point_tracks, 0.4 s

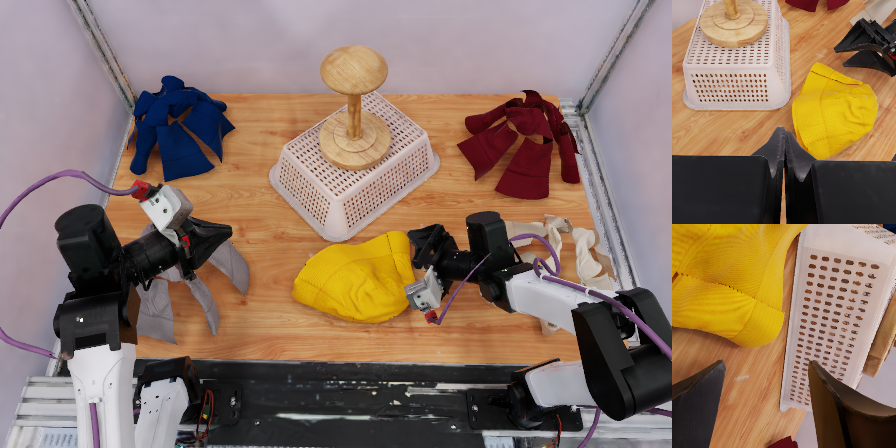R 164 48 997, -73 -4 68, -44 -74 -52, 62. L -172 11 758, 76 -46 46, 64 66 -40, 0. Camera 951, -2 -51 -86
0: (471.6, 252.7, 0.915)
1: (424.2, 261.9, 1.018)
2: (409.8, 233.0, 0.976)
10: (151.2, 270.5, 0.704)
11: (227.5, 235.4, 0.754)
12: (220.4, 226.7, 0.762)

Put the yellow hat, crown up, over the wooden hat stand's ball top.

0: (468.7, 257.5, 0.934)
1: (419.4, 266.1, 1.032)
2: (405.4, 240.5, 0.984)
